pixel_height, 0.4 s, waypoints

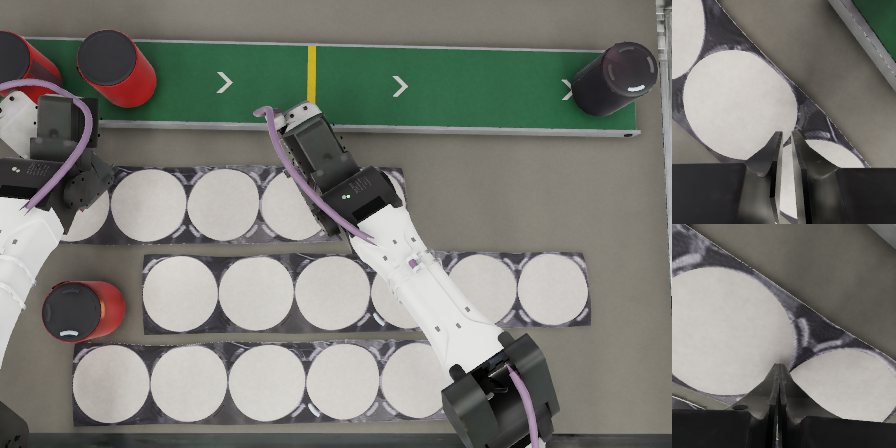R 16 860 127, -18 94 29, 86 1 51, 0. L -328 831 146, -40 87 30, 66 5 75, 9. Camera 878, 3 99 10, 100 -3 0

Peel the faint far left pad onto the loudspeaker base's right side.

R330200004498499499500 L093171036504509497499
